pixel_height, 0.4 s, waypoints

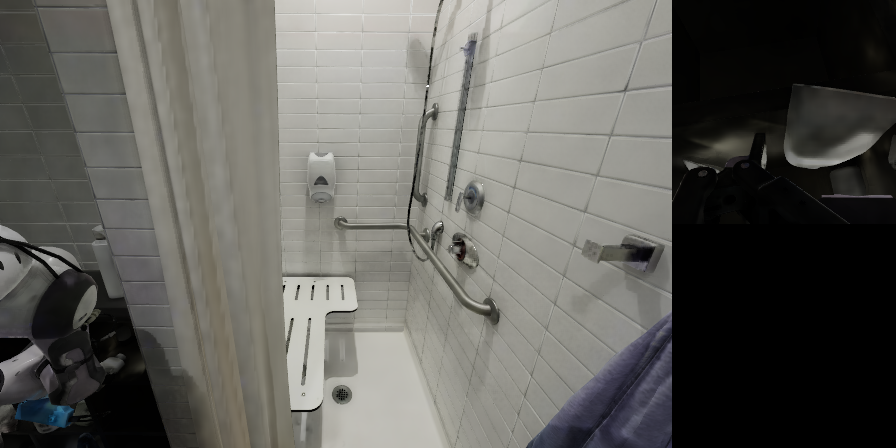R -756 759 657, -8 71 69, -98 -16 6, 88. Camera 948, 0 34 94, 100 -1 0

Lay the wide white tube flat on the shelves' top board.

R102374177499500501500
